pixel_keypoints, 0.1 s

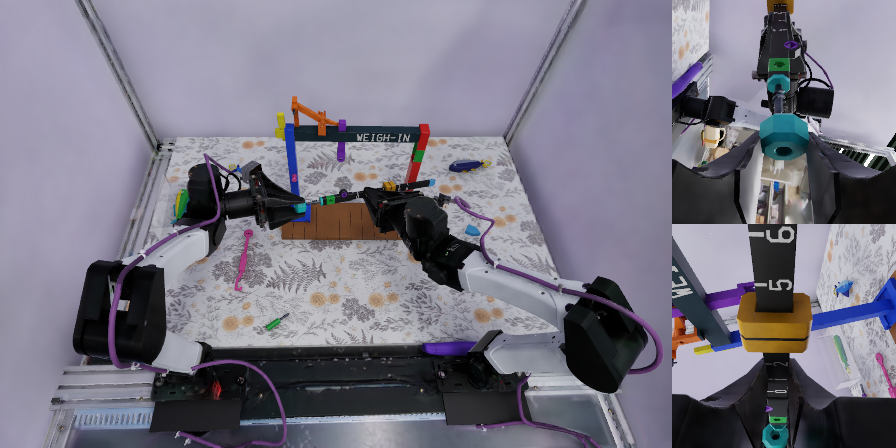R 77 -67 846, -31 -64 71, -3 75 66, 16. L -79 -38 800, 95 -17 24, 4 -74 -67, 32. Camera 899, 2 -57 -82

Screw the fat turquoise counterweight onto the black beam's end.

R557507500535449506534461494 L405486508463466522463478495
